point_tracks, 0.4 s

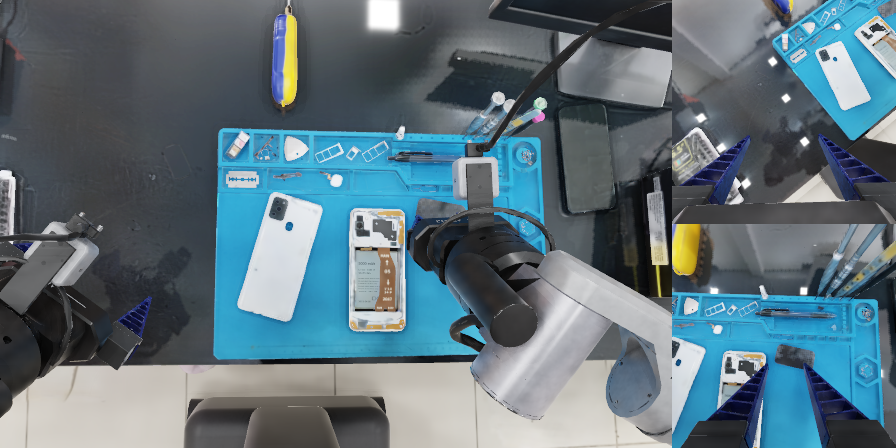R 134 -8 670, -13 -38 91, 99 -6 11, 51. L -257 57 583, 22 -33 92, 80 60 2, 103. Camera 693, 11 -10 -99
0: (474.0, 259.5, 0.561)
1: (412.7, 219.6, 0.666)
2: (466.2, 216.6, 0.674)
10: (26.2, 329.7, 0.473)
11: (152.1, 307.1, 0.584)
12: (63.4, 242.2, 0.581)

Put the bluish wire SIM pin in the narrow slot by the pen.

0: (532.0, 267.8, 0.544)
1: (432.2, 235.5, 0.642)
2: (522.3, 209.7, 0.659)
10: (26.2, 329.6, 0.472)
11: (152.3, 307.2, 0.584)
12: (63.5, 242.0, 0.581)
